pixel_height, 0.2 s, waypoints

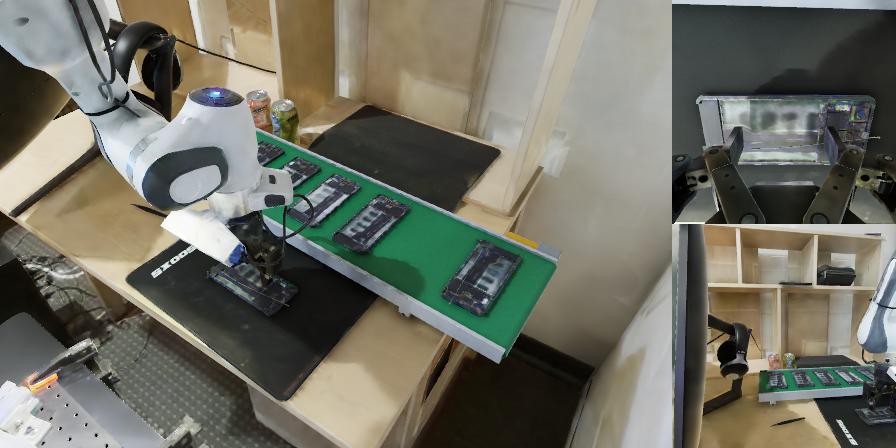R -160 619 558, 0 100 0, 80 0 -60, 76. Camera 646, -1 67 74, 100 1 0

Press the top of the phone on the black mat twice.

R251273026500500500459
